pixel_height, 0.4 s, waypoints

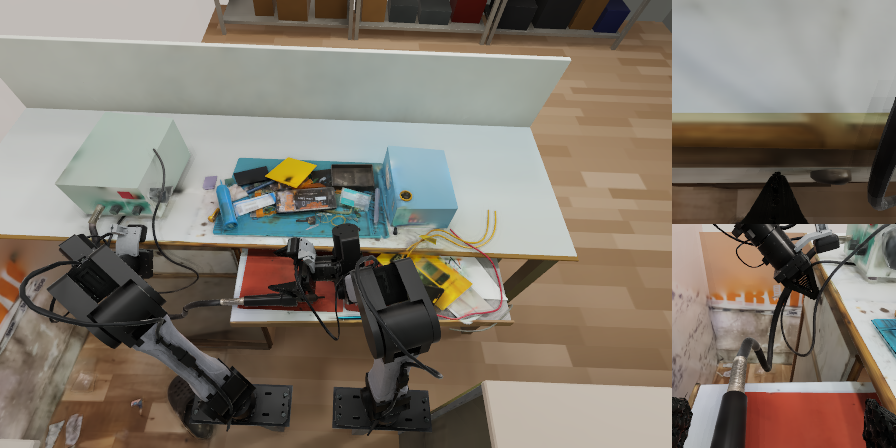R -122 768 360, -98 18 4, 4 2 100, 86. L -474 860 438, 6 75 65, 100 -5 -4, 0. Camera 874, 2 84 54, 100 -2 0

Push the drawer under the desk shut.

R277270107500500500501 L148251018501500506500
